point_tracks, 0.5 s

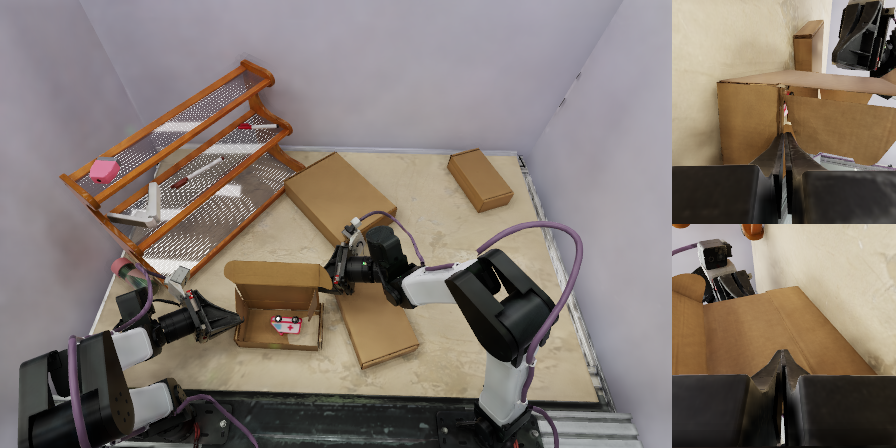R -56 133 845, -93 4 37, 34 53 78, 0. L -217 204 825, 80 -27 54, 32 -56 -76, 0. Camera 856, 0 -56 -83
0: (362.3, 284.6, 0.800)
1: (309.3, 281.7, 0.837)
2: (312.8, 285.4, 0.852)
10: (180.7, 341.5, 0.761)
11: (237.2, 315.5, 0.818)
12: (236.1, 318.9, 0.833)

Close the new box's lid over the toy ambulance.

0: (364.6, 290.3, 0.783)
1: (312.9, 278.6, 0.829)
2: (316.2, 282.6, 0.844)
10: (180.3, 342.0, 0.763)
11: (236.2, 316.3, 0.826)
12: (234.6, 319.8, 0.841)
